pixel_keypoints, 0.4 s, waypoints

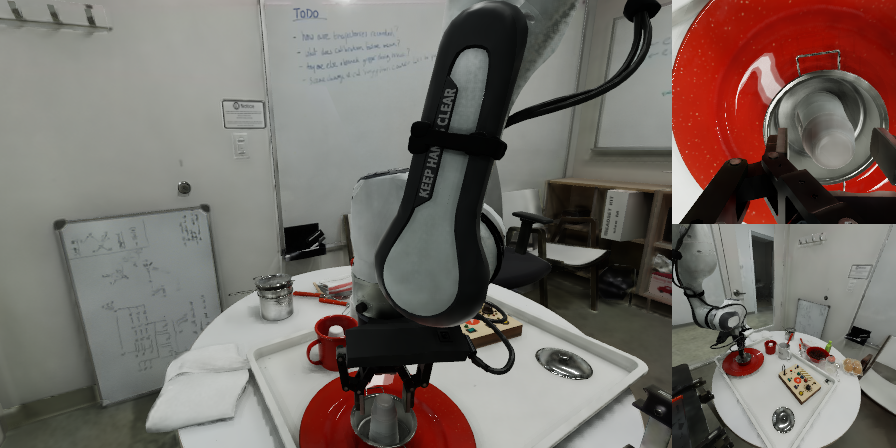R 71 267 479, 3 97 25, -100 4 -2, 59. Camera 450, -4 -97 -25

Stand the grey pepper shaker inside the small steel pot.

R549607471574719472523722473
